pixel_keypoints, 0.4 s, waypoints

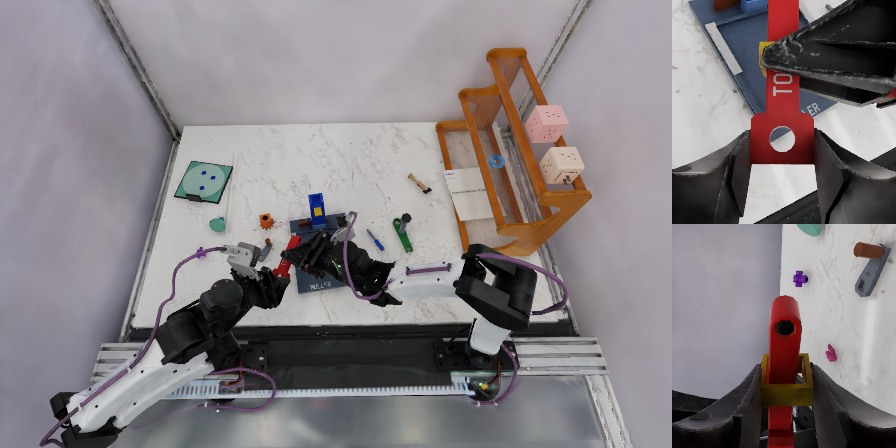R -108 75 887, -76 -38 53, 37 41 83, 31. L -136 124 858, 48 -52 71, 87 17 -46, 41. Camera 953, -1 -50 -87

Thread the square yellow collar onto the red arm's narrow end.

R490587494452550511456555482 L409632499445580511439578488
